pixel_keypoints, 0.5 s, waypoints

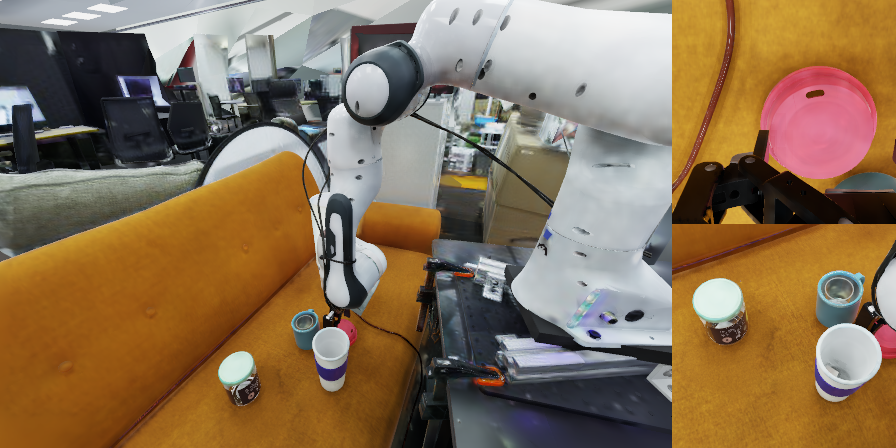R 15 321 828, 8 89 46, -46 44 -77, 89. Camera 732, -4 -88 -48

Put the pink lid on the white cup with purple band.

R502616514513642508498677520
